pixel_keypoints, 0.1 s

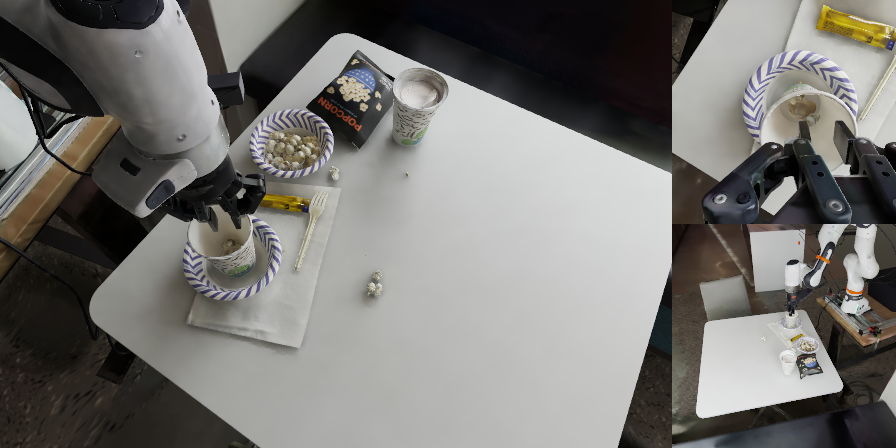R -152 -5 589, 0 44 90, 99 -12 6, 28. Camera 653, 1 -46 -89

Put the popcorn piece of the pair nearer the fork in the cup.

R399422439397502448436498449
